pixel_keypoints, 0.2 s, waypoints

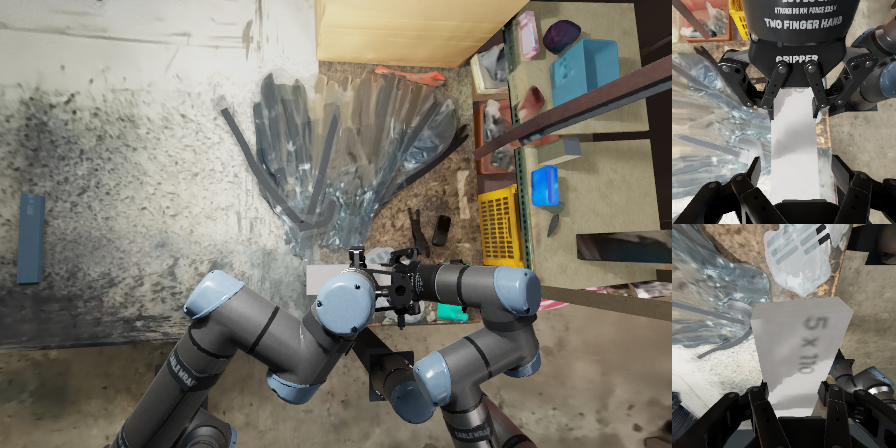R 108 125 792, -62 6 78, 1 100 -7, 59. L 53 123 753, 13 6 99, 1 100 -6, 87. Camera 1197, 15 -7 -99

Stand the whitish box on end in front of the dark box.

R589587500546568498547594502 L520594495524624495524545497
